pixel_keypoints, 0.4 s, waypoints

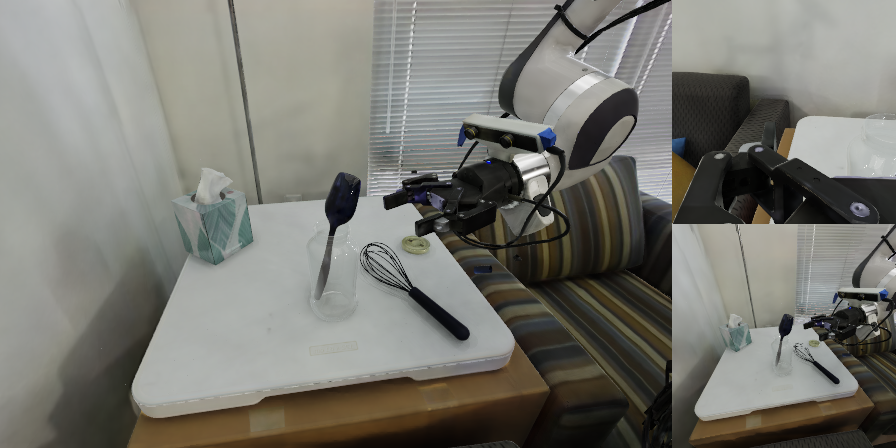R 87 -13 453, -93 30 -21, -32 -42 85, 87. Camera 434, -2 -87 -50

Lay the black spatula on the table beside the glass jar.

R639463549566474614557459626
